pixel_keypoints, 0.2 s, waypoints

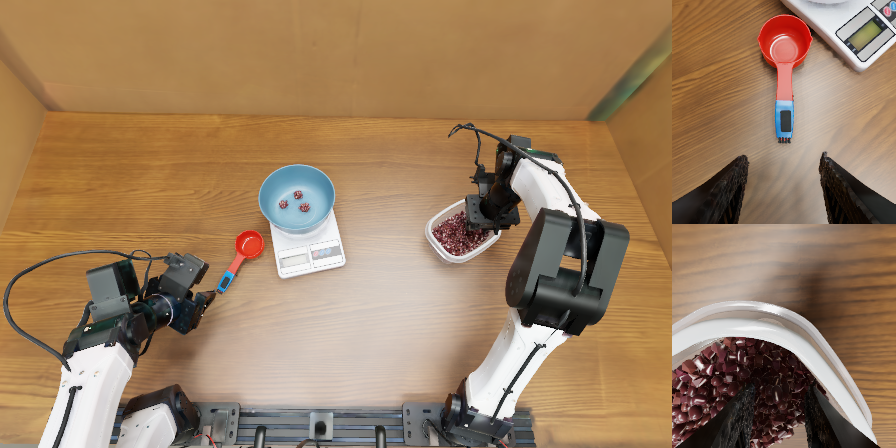R 321 4 843, 0 40 91, 100 0 0, 30. L -268 132 731, 30 -13 94, 88 43 -22, 51. Camera 799, 1 -46 -89

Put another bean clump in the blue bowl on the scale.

R661468502630504502649505502 L319632500379611501352588499
